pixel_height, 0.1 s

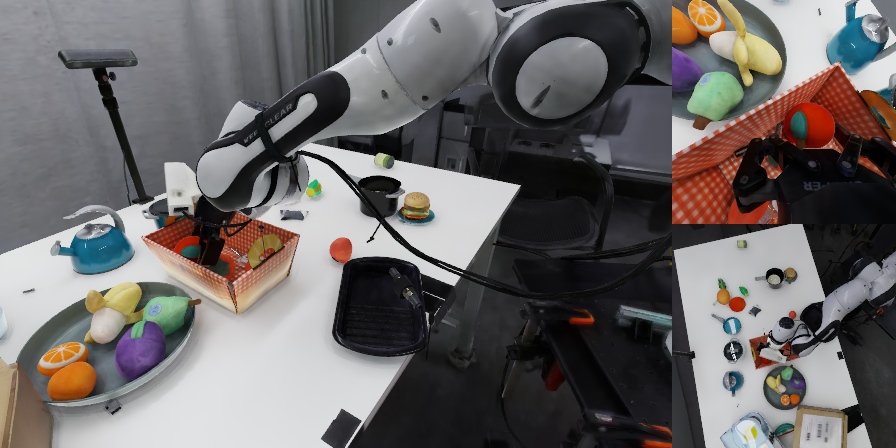R -295 413 608, -50 87 2, -37 -23 90, 88. Camera 459, -1 49 87, 100 2 0

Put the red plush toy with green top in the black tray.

R194256045500501500499
